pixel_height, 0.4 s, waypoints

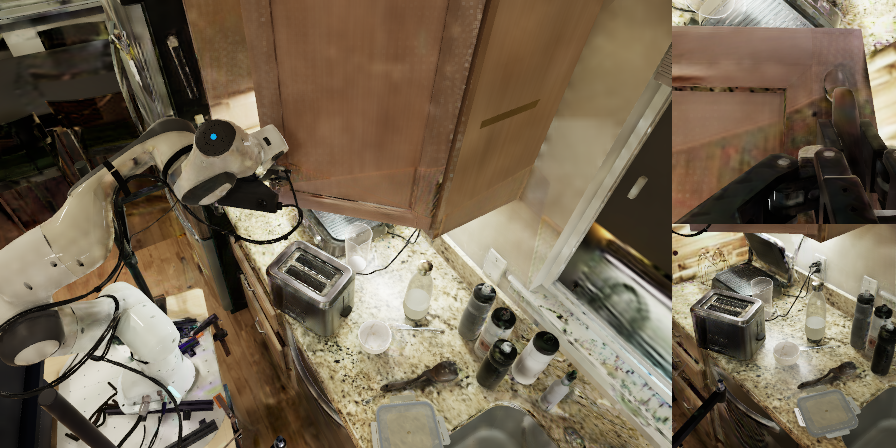R -155 737 823, 16 80 57, -97 2 25, 16. Camera 1340, 0 74 67, 100 0 0

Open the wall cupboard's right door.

R271183605501497502484
